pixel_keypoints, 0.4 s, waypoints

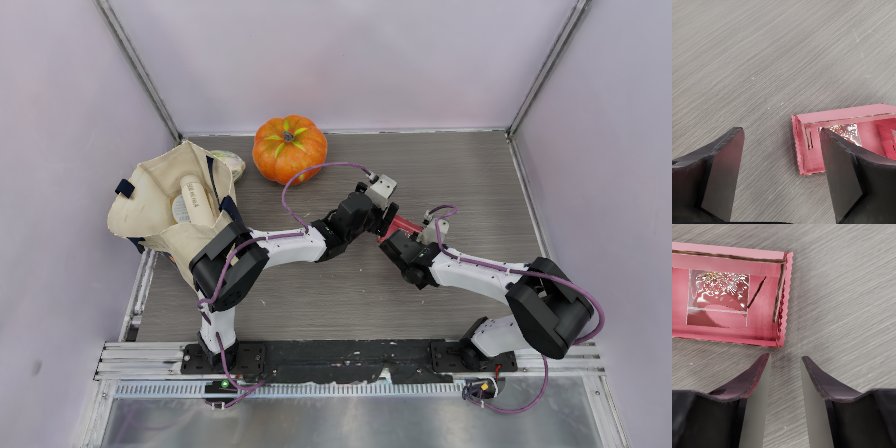R 226 98 997, 34 -20 92, 89 37 -25, 26. L 120 -39 985, 60 -45 67, 77 55 -32, 65. Camera 962, -2 -50 -87

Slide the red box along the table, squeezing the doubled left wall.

R572569501573540500591554496 L516509509554497503534471505
